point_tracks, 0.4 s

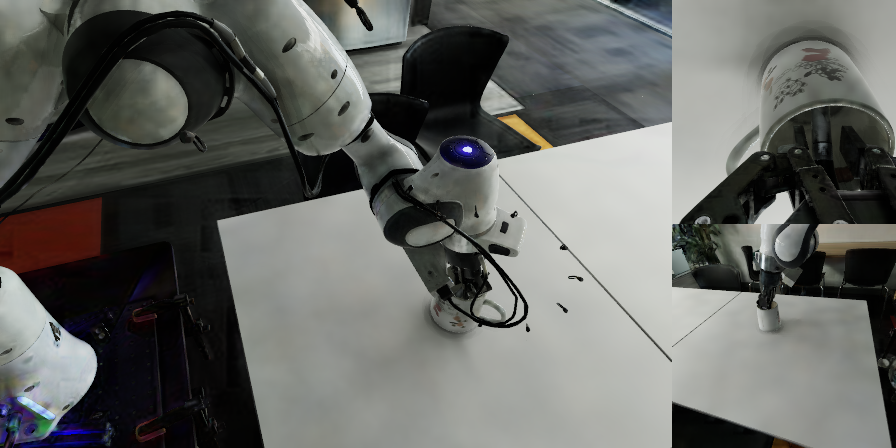R 243 118 835, 20 63 75, -31 -68 66, 32. Camera 766, 1 -70 -72
0: (465.0, 249.1, 0.745)
1: (471.0, 297.1, 0.818)
2: (457.3, 275.8, 0.852)

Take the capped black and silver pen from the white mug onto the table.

0: (465.2, 247.9, 0.747)
1: (473.4, 295.6, 0.819)
2: (459.8, 274.4, 0.854)
